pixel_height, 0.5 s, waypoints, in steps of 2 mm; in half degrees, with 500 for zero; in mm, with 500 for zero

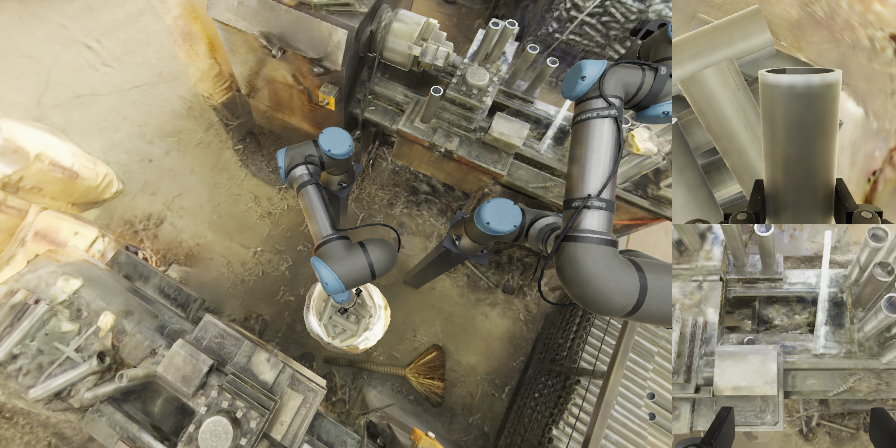R 720 674 645, 23 89 41, 88 -1 -48, 88. L 79 1470 151, 19 98 1, 66 -14 74, 45. Camera 2007, 0 94 34, 100 0 0

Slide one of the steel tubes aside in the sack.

L356299261500479500460
